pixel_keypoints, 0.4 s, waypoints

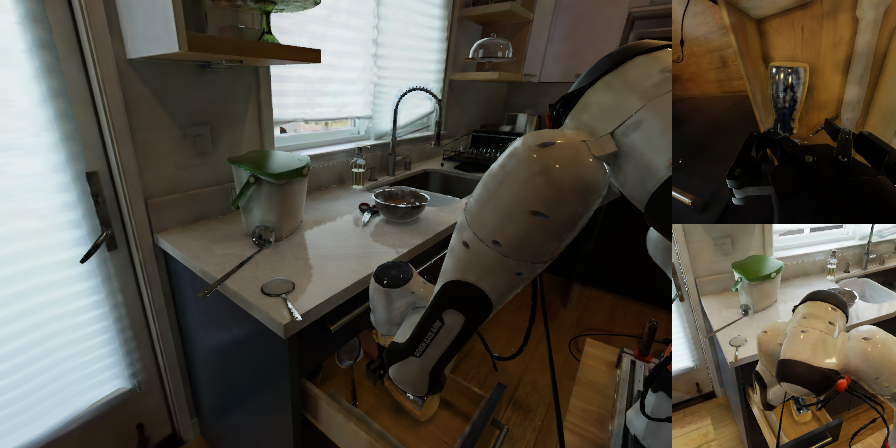R 134 345 795, 10 76 64, -75 48 -45, 76. Camera 419, 1 -93 -37

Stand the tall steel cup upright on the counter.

R547686543564691544540731565
